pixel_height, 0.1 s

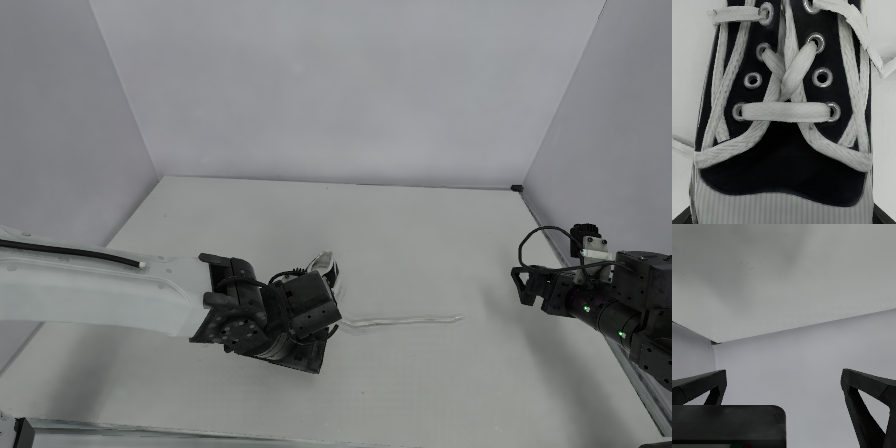R 371 459 389, -10 46 88, -98 -21 -1, 93. L -70 514 289, 10 91 41, 97 0 -23, 84. Camera 594, 1 66 75, 100 -1 0

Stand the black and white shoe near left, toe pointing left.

R542277135 L277341093503520494459
